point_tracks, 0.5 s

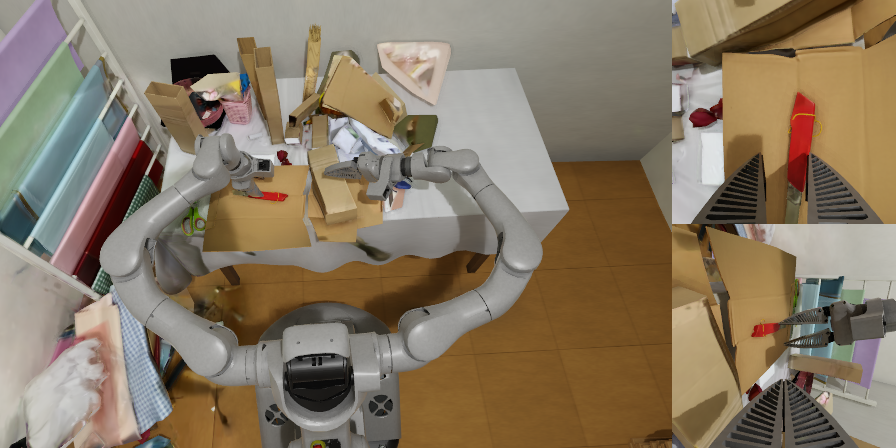R -23 -161 1206, -89 -2 46, -42 -38 -82, 0. L -249 -124 1294, 13 19 97, 0 98 -19, 48. Camera 1165, -1 -47 -88
0: (364.7, 169.6, 1.150)
1: (330.0, 173.0, 1.214)
2: (327.1, 169.8, 1.197)
10: (247.3, 175.0, 1.177)
11: (259.5, 196.3, 1.287)
12: (260.4, 176.4, 1.300)

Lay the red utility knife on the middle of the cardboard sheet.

0: (346.5, 166.4, 1.161)
1: (319.6, 163.4, 1.245)
2: (316.1, 159.7, 1.231)
10: (259.5, 172.0, 1.170)
11: (258.5, 195.9, 1.274)
12: (262.3, 176.6, 1.293)
